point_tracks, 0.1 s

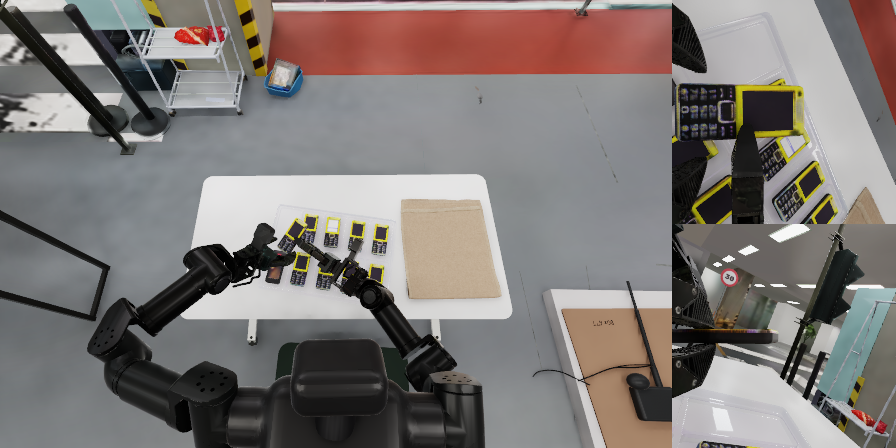R -135 56 1206, -80 -54 27, 25 11 96, 13. L -175 76 1204, 42 -18 89, 79 55 -26, 77. Camera 1243, -2 -42 -91
0: (324.5, 259.4, 1.174)
1: (296.0, 239.6, 1.190)
2: (299.3, 240.2, 1.222)
10: (265.6, 254.5, 1.097)
11: (296.8, 253.4, 1.191)
12: (275.9, 237.9, 1.216)

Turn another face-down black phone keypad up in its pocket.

0: (324.8, 259.2, 1.174)
1: (297.0, 239.4, 1.196)
2: (299.0, 239.8, 1.215)
10: (265.7, 254.5, 1.099)
11: (296.9, 253.3, 1.192)
12: (275.8, 237.8, 1.218)
